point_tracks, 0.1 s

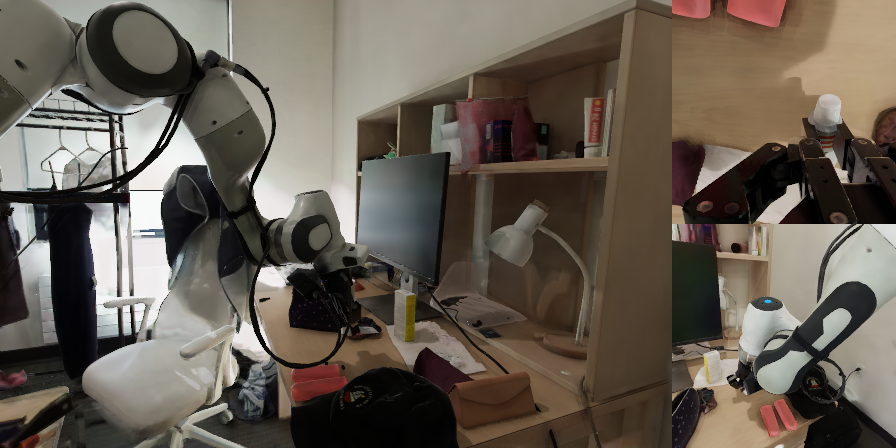R 40 251 819, 28 93 24, -40 -12 91, 18. Camera 432, 1 -99 -12
0: (338.9, 283.6, 0.790)
1: (356.1, 330.6, 0.802)
2: (349.2, 324.4, 0.836)

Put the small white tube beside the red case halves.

0: (317.8, 280.4, 0.777)
1: (334.5, 326.7, 0.797)
2: (331.3, 323.4, 0.815)
